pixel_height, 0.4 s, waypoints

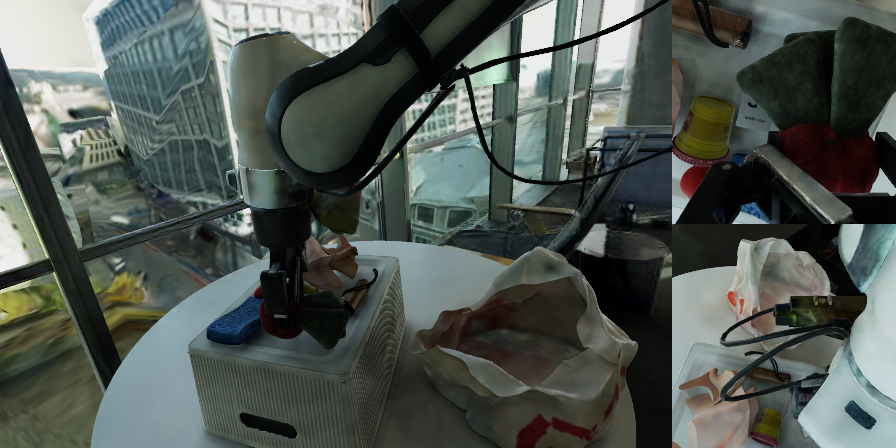R -96 281 444, -8 99 9, -11 8 -99, 69. Camera 498, -4 34 94, 99 11 0

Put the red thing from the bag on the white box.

R294318195503496498460
